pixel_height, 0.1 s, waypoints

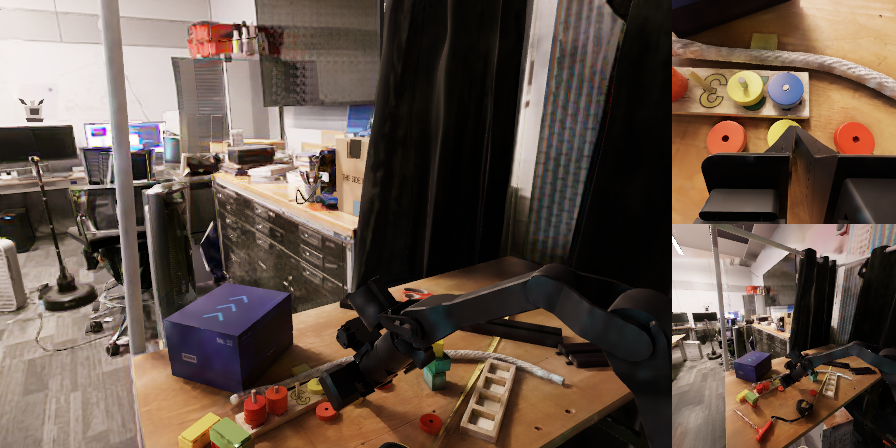R 26 481 650, -39 78 49, 79 1 61, 0. Camera 506, -1 27 96, 100 2 0

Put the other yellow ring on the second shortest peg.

R358379038499500498501
